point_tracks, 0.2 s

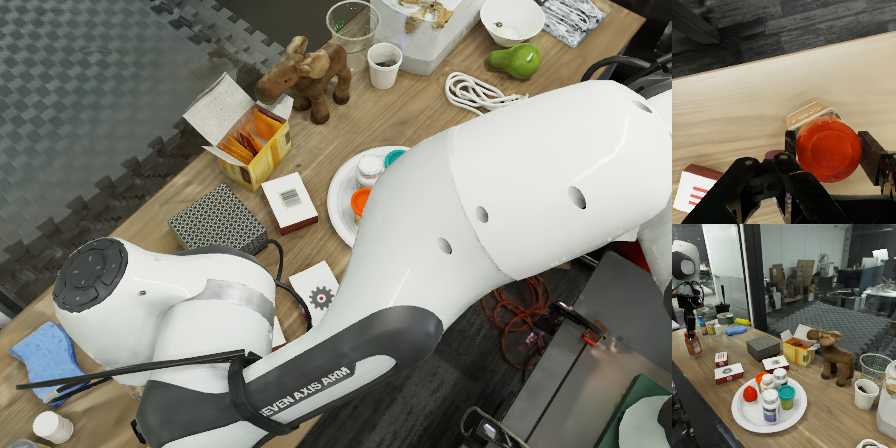R -154 244 763, 14 60 79, -79 55 -28, 45. Camera 898, 0 -47 -88
0: (179.0, 382.8, 0.668)
1: (233.5, 405.1, 0.772)
2: (189.3, 438.5, 0.754)

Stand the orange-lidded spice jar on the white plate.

0: (217.9, 332.8, 0.645)
1: (253.6, 374.6, 0.742)
2: (236.3, 386.4, 0.735)
